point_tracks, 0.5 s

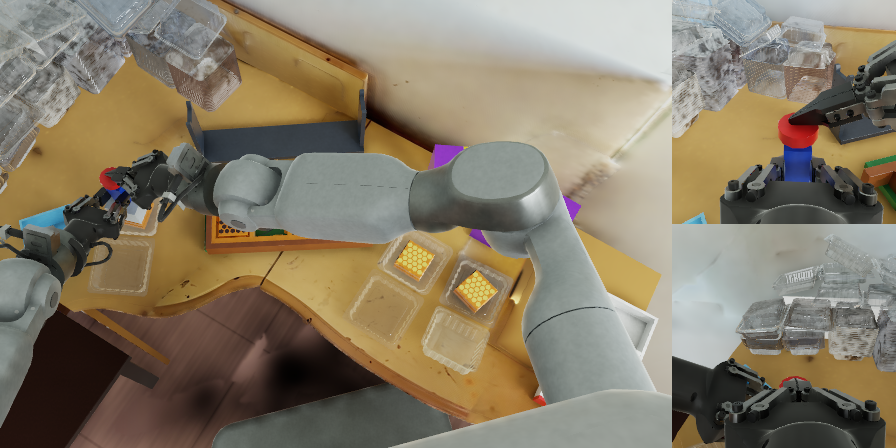R -369 -79 1023, -84 -11 54, 34 -87 35, 2. L -367 -61 1083, 21 -58 79, 97 23 -9, 26. Camera 1083, 0 -37 -93
0: (159.7, 180.5, 0.959)
1: (106.1, 180.9, 1.020)
2: (112.3, 169.5, 1.027)
10: (85.8, 229.2, 0.989)
11: (135.1, 191.3, 1.081)
12: (110.1, 185.3, 1.085)

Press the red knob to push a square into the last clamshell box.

0: (160.6, 181.8, 0.960)
1: (107.5, 182.6, 1.022)
2: (113.7, 171.2, 1.030)
10: (86.0, 229.1, 0.989)
11: (128.2, 189.6, 1.082)
12: (117.3, 186.9, 1.084)
